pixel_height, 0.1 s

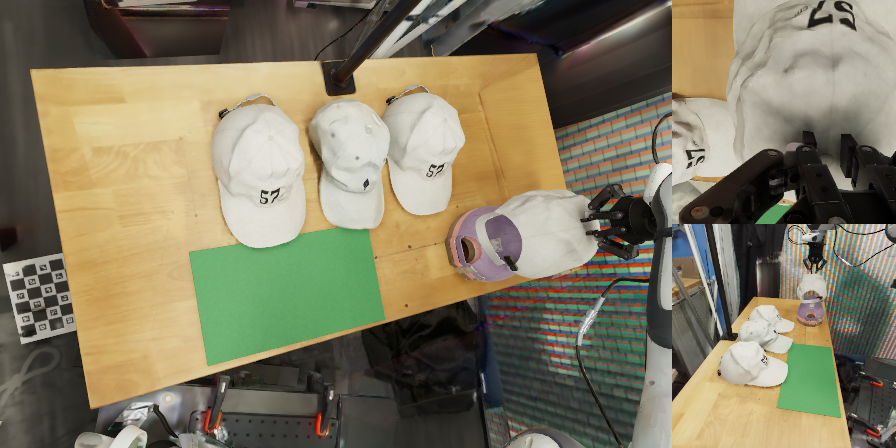R 745 603 104, 0 100 -1, 23 -1 -97, 17. Camera 886, 37 92 13, 93 -38 0

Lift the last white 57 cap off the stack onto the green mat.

R585227288500500500483
